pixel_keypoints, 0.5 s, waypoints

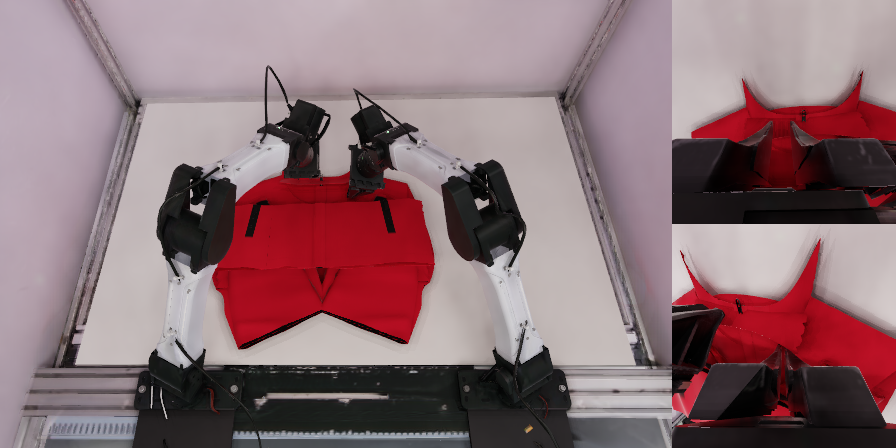R 40 -78 1101, -32 17 93, 95 11 30, 0. L -74 -121 1110, 4 -6 100, 100 1 -4, 23. Camera 954, -3 -49 -87

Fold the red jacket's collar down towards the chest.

R538432504516452505524454504 L462418500476423500461423500
